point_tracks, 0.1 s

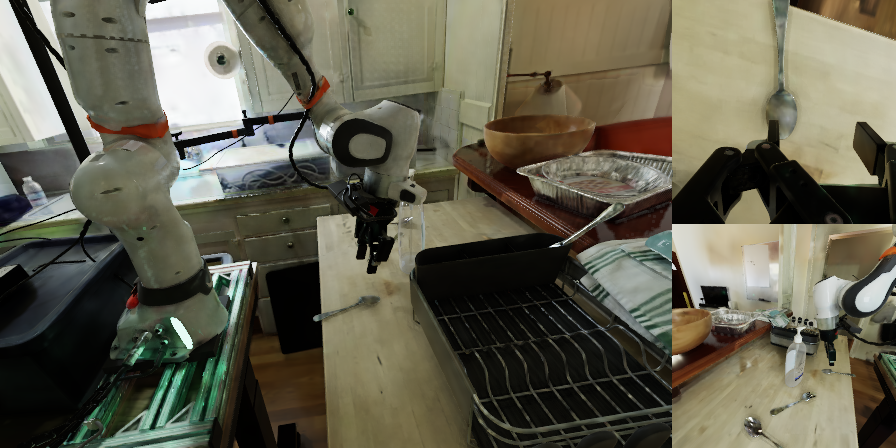R 68 89 753, -17 91 37, -33 -41 85, 55. Camera 514, -10 -89 -44
0: (377.0, 214.5, 0.708)
1: (372.9, 271.6, 0.721)
2: (359.4, 254.8, 0.785)

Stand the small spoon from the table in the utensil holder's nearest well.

0: (378.8, 222.6, 0.703)
1: (375.8, 280.3, 0.714)
2: (362.0, 263.2, 0.779)
